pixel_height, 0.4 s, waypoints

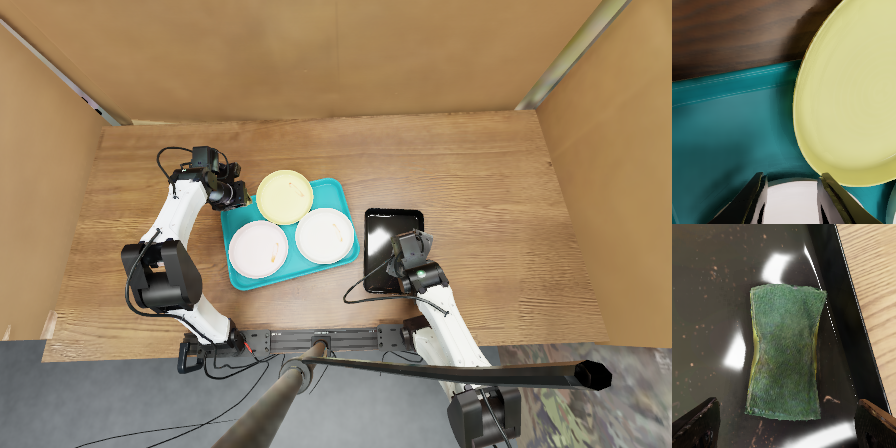R 191 857 181, 15 92 35, 94 -2 -35, 65. L -287 840 368, 25 94 21, 96 -28 10, 22. Camera 940, -1 94 33, 100 2 0

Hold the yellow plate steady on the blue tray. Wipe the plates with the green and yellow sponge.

R407260089498502502499 L245198097497499496500
